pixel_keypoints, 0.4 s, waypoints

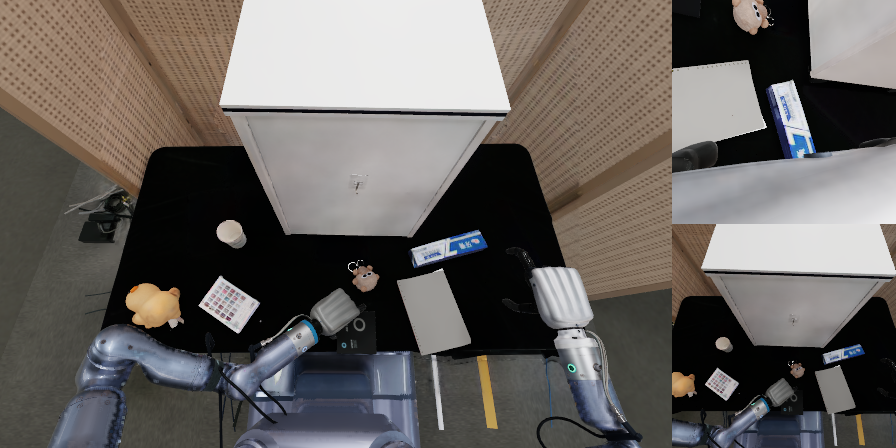R 369 115 613, -44 -6 90, 4 -100 -4, 96, tips -12 78 136, -17 158 142, -21 85 84, -35 80 71, -51 87 61. L 25 259 770, 17 54 82, 71 -64 27, 84, tips -17 86 131, -12 155 137, 6 84 83, 22 84 71, 39 90 64. Camera 891, 0 -38 -93

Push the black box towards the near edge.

R740604500672619500675542500 L502624498522624498497664501t500500500i500500500
